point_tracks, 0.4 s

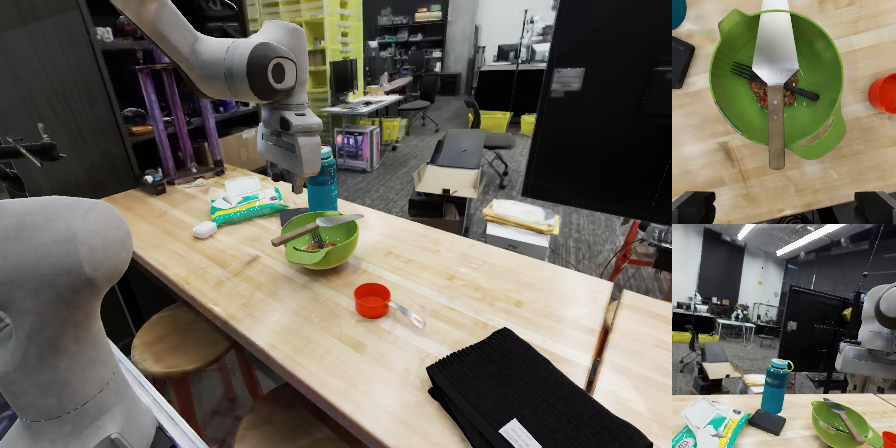R -103 -87 731, -4 92 40, 58 35 -73, 77. Camera 488, -4 -89 -46
0: (285.3, 122.3, 0.683)
1: (275.5, 176.1, 0.767)
2: (297.9, 188.4, 0.695)

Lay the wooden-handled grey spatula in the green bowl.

done
